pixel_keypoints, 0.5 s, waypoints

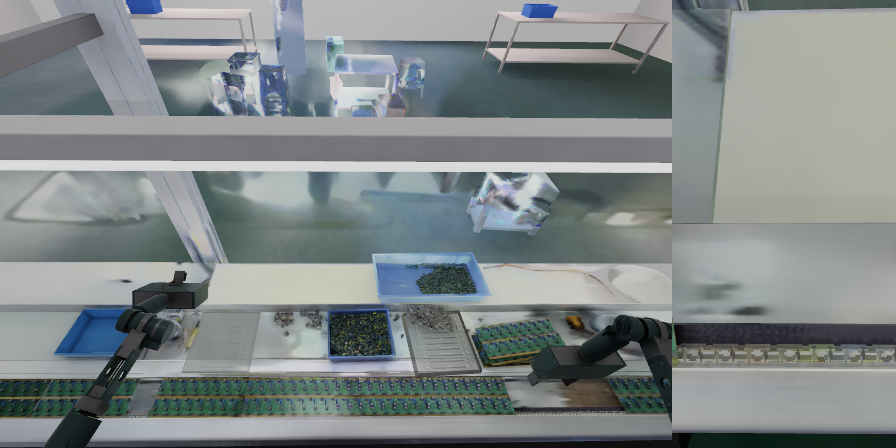R 547 398 745, -1 72 70, 100 0 1, 80. L -431 179 870, -4 -6 100, 100 2 4, 80. Base. Camera 893, 1 -71 -70

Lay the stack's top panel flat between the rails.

R716626628678660610710655619 L336607500 B500500500
